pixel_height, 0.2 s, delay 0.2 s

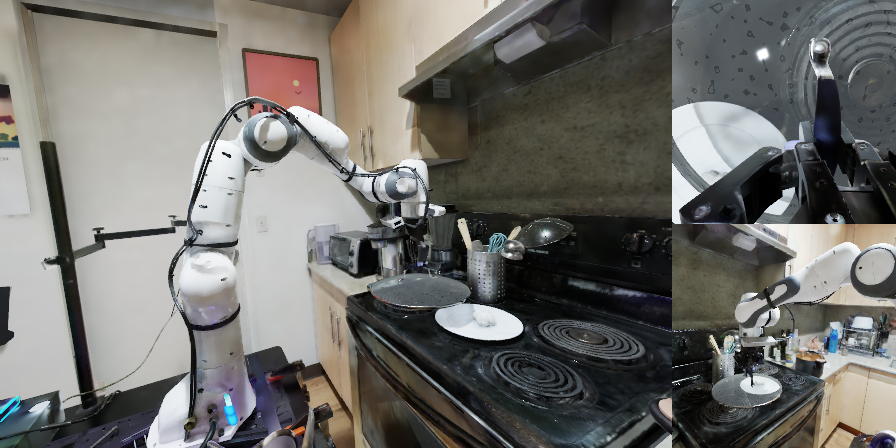R 250 245 859, 0 100 0, -6 0 100, 19. Camera 395, -1 9 100, 100 7 0

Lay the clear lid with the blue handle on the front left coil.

R402263143500502500481
